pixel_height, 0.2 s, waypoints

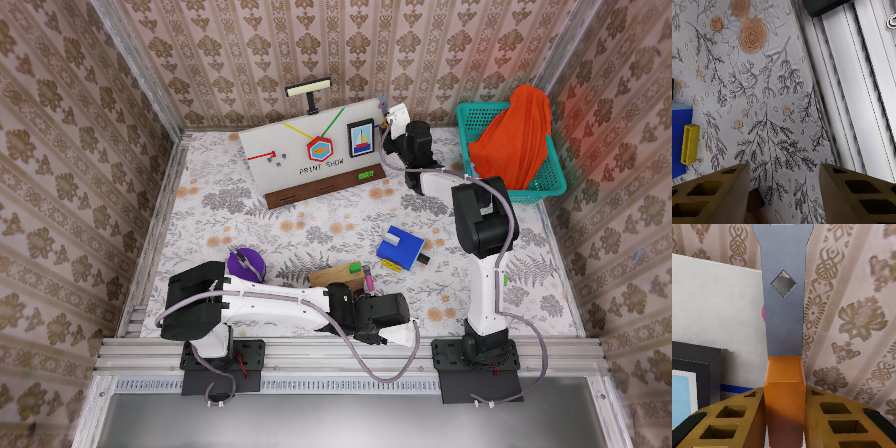R 130 772 761, -30 19 94, 92 -19 33, 18. L 94 857 229, 44 87 21, -26 35 -90, 38. Camera 949, -2 87 49, 100 3 0

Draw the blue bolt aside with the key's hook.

R389130155497500499486 L386320092500501500501
